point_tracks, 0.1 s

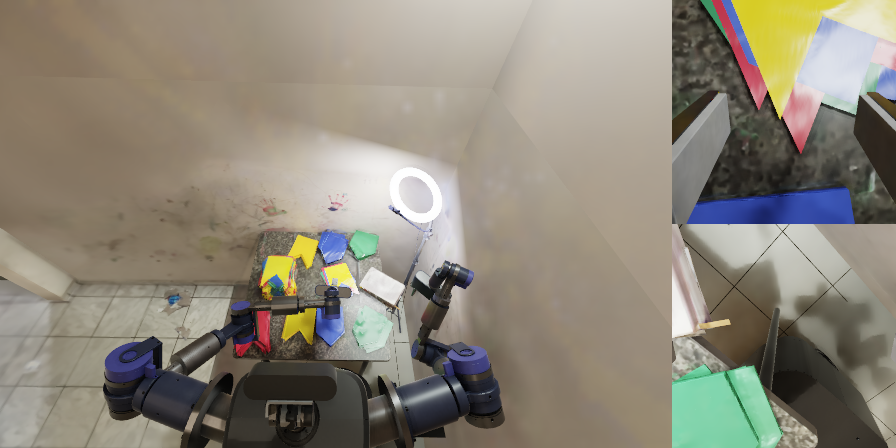R 393 350 1242, -2 61 79, 70 57 -43, 90. L -6 328 1351, 4 20 98, 100 8 -5, 52. Camera 1356, 2 -63 -78
0: (429.9, 289.8, 1.147)
1: (412.5, 292.7, 1.266)
2: (432.5, 309.4, 1.219)
10: (333.8, 291.1, 1.234)
11: (342.1, 290.8, 1.349)
12: (327.6, 289.5, 1.353)

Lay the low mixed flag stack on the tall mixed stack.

0: (429.9, 289.8, 1.147)
1: (412.4, 292.6, 1.266)
2: (432.5, 309.4, 1.219)
10: (334.3, 291.0, 1.240)
11: (342.1, 291.6, 1.355)
12: (328.1, 290.2, 1.358)
